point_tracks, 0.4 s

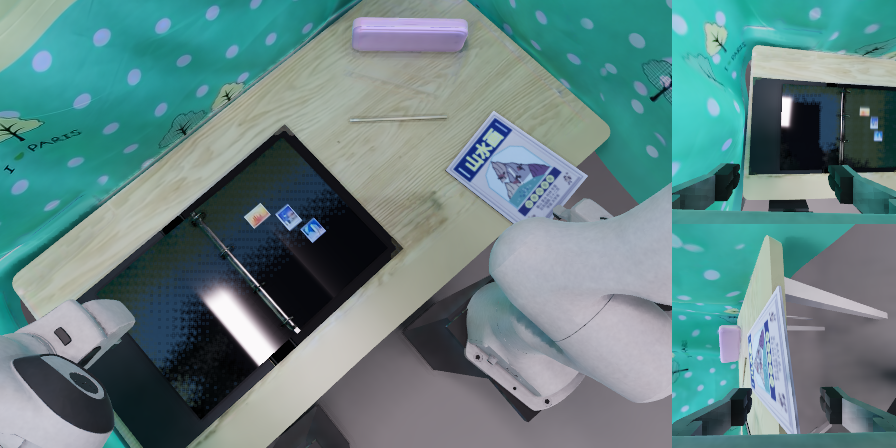R 399 1 1061, -54 -55 64, 30 59 75, 58. L -329 184 783, 7 16 99, 72 -69 6, 75. Camera 1056, 0 -21 -98
0: (616.9, 264.9, 0.984)
1: (560.1, 211.6, 1.032)
2: (560.6, 237.3, 1.090)
10: (33.6, 372.2, 0.665)
11: (112.4, 338.7, 0.786)
12: (58.6, 389.5, 0.781)

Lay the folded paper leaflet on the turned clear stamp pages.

0: (604.2, 251.3, 1.008)
1: (549.5, 199.1, 1.053)
2: (550.9, 224.8, 1.114)
10: (33.7, 372.7, 0.664)
11: (112.7, 338.4, 0.786)
12: (57.9, 389.9, 0.780)
